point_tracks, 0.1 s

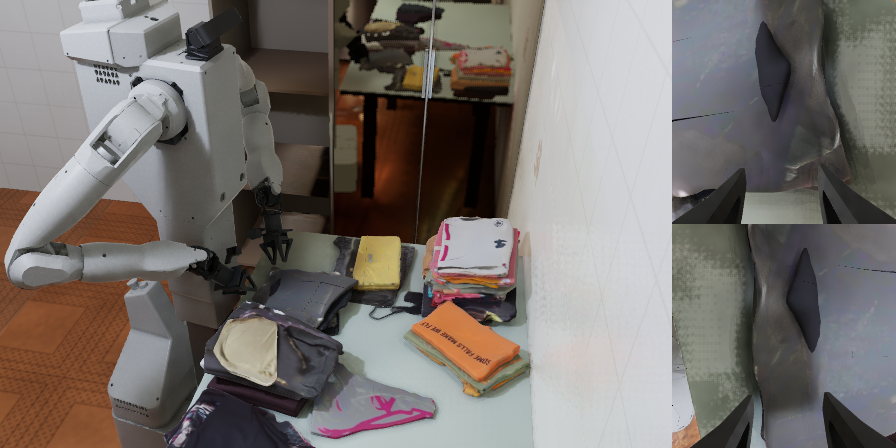R -265 199 2052, 62 46 64, 78 -22 -59, 42. L -183 115 2172, 17 98 -12, -75 20 63, 44. Camera 1389, 0 -83 -56
0: (219.9, 273.3, 1.975)
1: (241.6, 291.3, 2.070)
2: (256.0, 287.9, 2.033)
10: (273.1, 223.3, 2.187)
11: (272.0, 261.6, 2.192)
12: (285.8, 258.2, 2.152)

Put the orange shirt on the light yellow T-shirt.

0: (217.2, 268.8, 1.962)
1: (239.4, 286.9, 2.057)
2: (254.1, 283.0, 2.019)
10: (272.7, 217.5, 2.180)
11: (271.0, 255.9, 2.186)
12: (285.1, 252.6, 2.145)
